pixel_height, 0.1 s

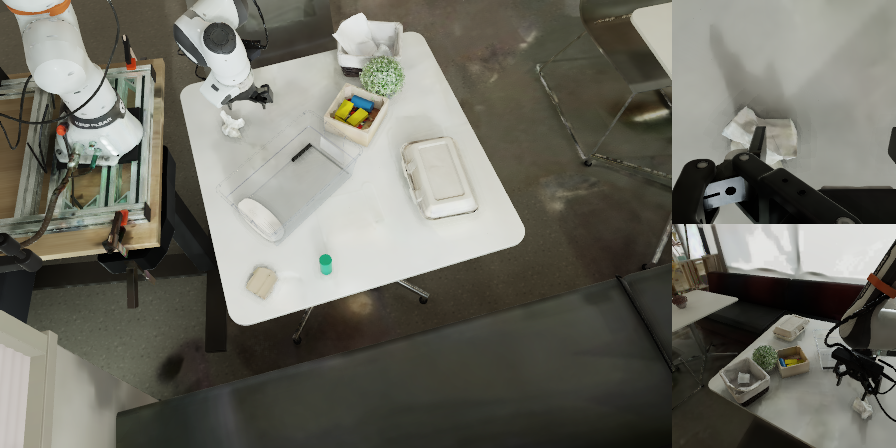R -259 1132 933, -1 96 26, 100 1 2, 87. Camera 1200, -2 89 45, 100 2 0

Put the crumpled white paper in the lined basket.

R236112073498502497501
